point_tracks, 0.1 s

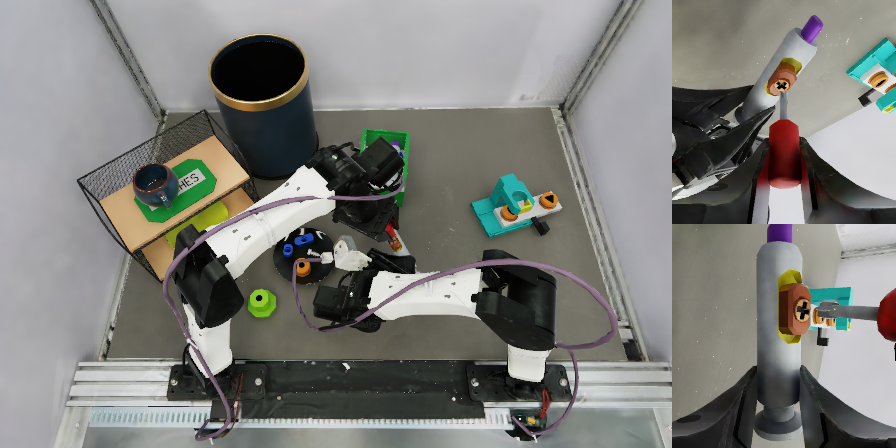R 139 80 917, 31 -58 75, 44 -62 -66, 32. L 100 13 861, 28 30 91, 50 -86 13, 22. Camera 965, -3 -48 -87
0: (390.3, 304.2, 0.827)
1: (396.6, 269.7, 0.934)
2: (410.1, 255.6, 0.900)
10: (375.4, 210.4, 0.751)
11: (392.7, 221.6, 0.863)
12: (382.3, 240.1, 0.858)

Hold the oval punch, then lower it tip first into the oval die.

0: (390.0, 304.5, 0.829)
1: (400.6, 265.8, 0.925)
2: (405.7, 260.4, 0.912)
10: (375.4, 210.4, 0.751)
11: (390.0, 226.4, 0.862)
12: (385.0, 235.2, 0.859)
